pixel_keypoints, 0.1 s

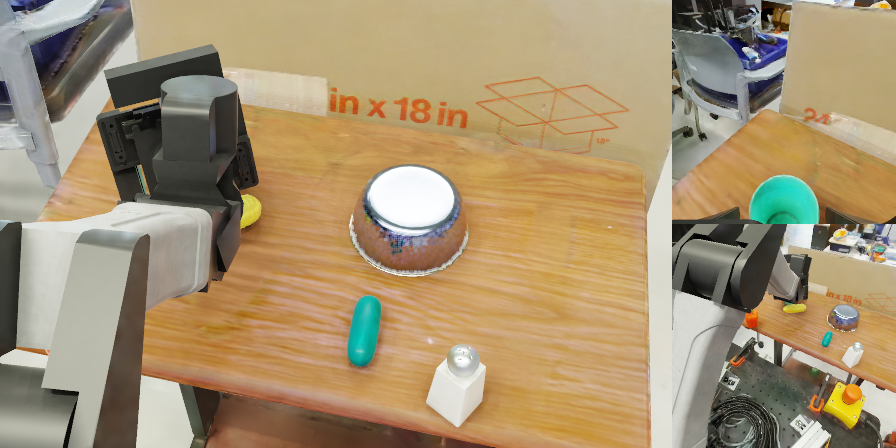R -155 -56 830, -32 -43 84, 94 -28 21, 74. Camera 639, 0 -64 -77

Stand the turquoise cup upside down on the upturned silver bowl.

R367491505303431506391399504
